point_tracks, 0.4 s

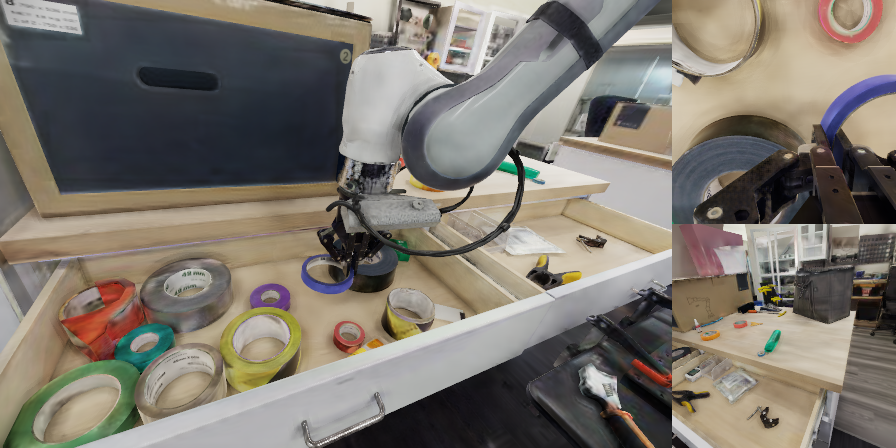R 25 83 510, -10 85 51, -95 7 -29, 10. Camera 240, 10 -88 -47
0: (358.9, 211.7, 0.449)
1: (357.4, 268.0, 0.515)
2: (342.1, 269.9, 0.506)

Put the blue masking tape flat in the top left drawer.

0: (351.9, 224.6, 0.465)
1: (347.7, 277.6, 0.530)
2: (337.7, 278.7, 0.524)
